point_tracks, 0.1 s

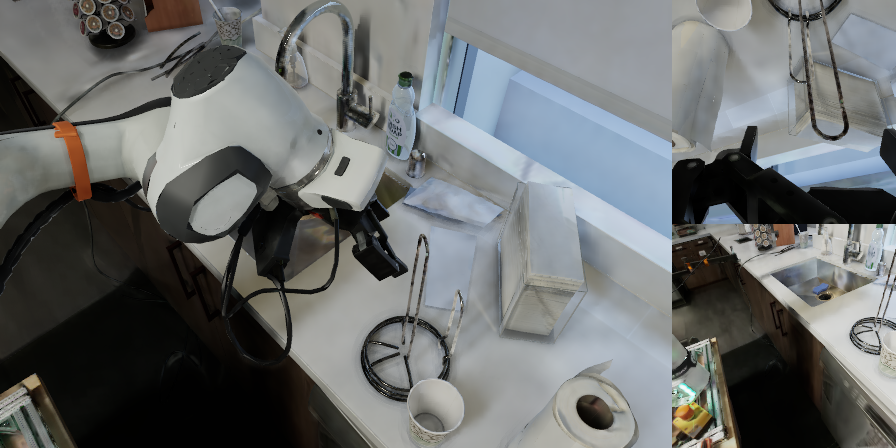R 74 27 702, 55 47 69, -18 -74 64, 88. Camera 932, 0 -65 -76
0: (343.1, 198.7, 0.619)
1: (403.9, 278.6, 0.667)
2: (383.0, 214.4, 0.737)

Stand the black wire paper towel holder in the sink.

0: (339.3, 185.9, 0.622)
1: (399.9, 266.7, 0.670)
2: (380.1, 203.9, 0.740)
